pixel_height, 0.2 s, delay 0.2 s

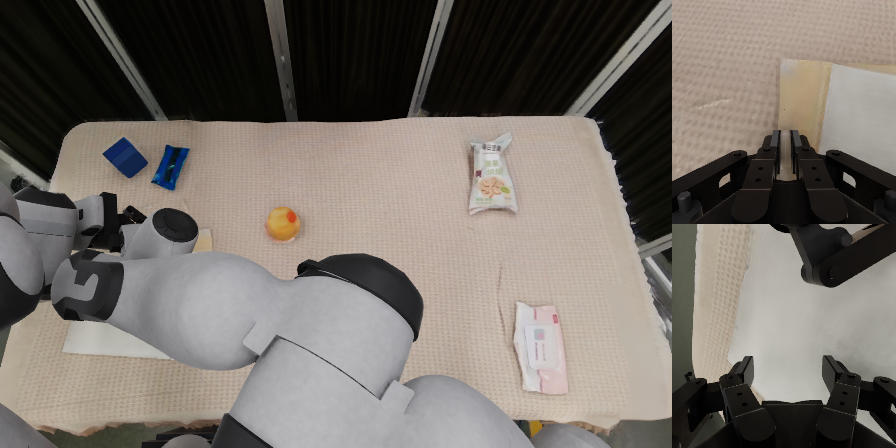R -441 823 154, -59 78 -22, 73 63 28, 59. L -401 850 303, 60 78 16, 23 2 -97, 9. Camera 873, 0 93 37, 100 0 0

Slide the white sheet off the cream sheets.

R125299031499502500501 L160241021498497502491
